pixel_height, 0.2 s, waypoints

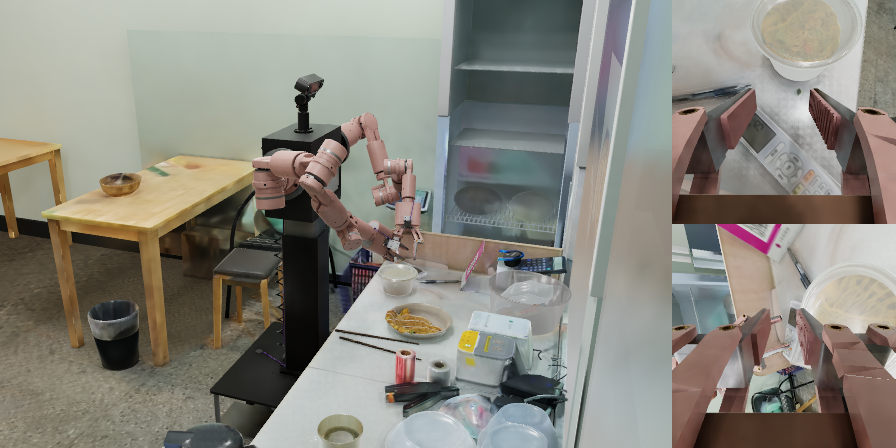R 212 774 1855, 58 56 59, -35 83 -43, 24. L 240 835 1966, -7 79 -60, -99 0 11, 49. Base. Camera 912, 0 34 94, 100 0 0

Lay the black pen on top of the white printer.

R407250147501492492506 L413246113497494498501 B500500500
